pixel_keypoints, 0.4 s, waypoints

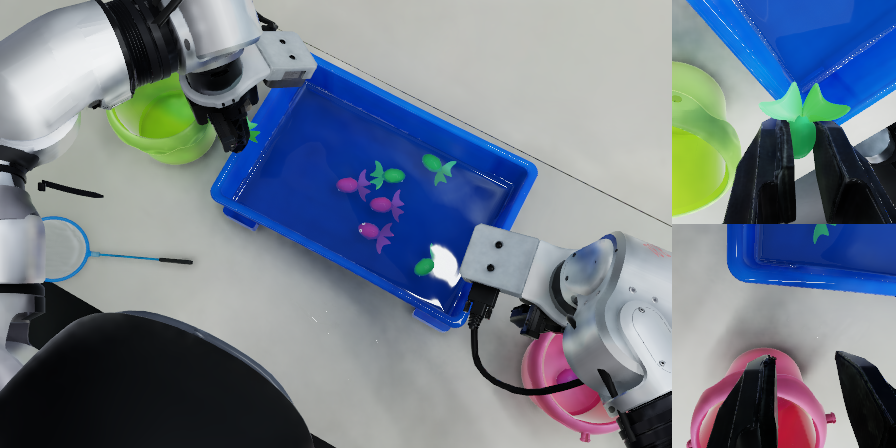R 177 70 615, -13 19 97, 37 -90 22, 33. L -103 -86 660, 2 44 90, 45 80 -40, 14. Camera 744, 0 -24 -97

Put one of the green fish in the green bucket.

R665513541628593532617519530 L313202503352324516341291508
